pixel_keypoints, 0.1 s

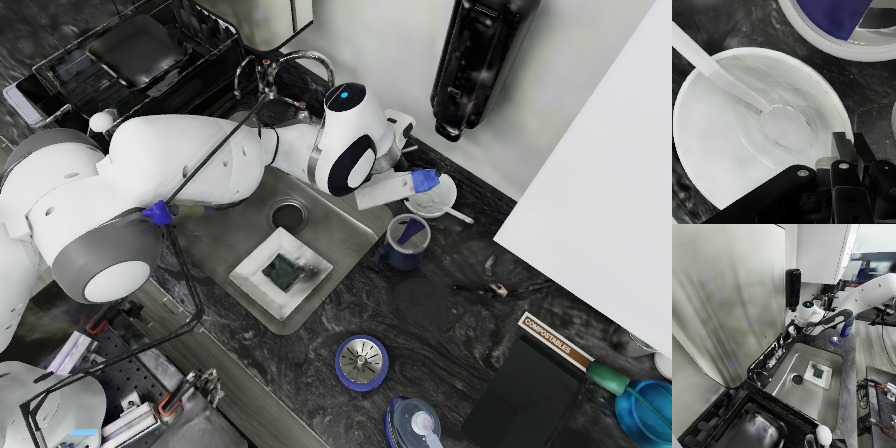R 149 -62 1022, 39 42 82, -92 26 31, 5. Camera 1102, 0 -47 -88

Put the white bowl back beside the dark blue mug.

R553426521574465519566468517
